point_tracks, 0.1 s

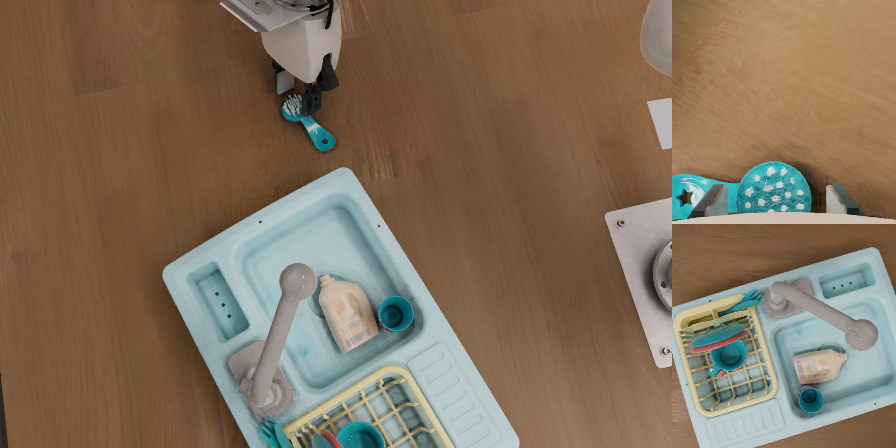R -55 -183 867, -7 61 79, -67 -61 42, 50. Camera 832, 0 -23 -97
0: (300.1, 22.0, 0.773)
1: (313.8, 108.8, 0.853)
2: (282.2, 83.0, 0.882)

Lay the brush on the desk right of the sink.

0: (300.1, 22.0, 0.773)
1: (319.1, 113.1, 0.848)
2: (277.2, 78.9, 0.887)
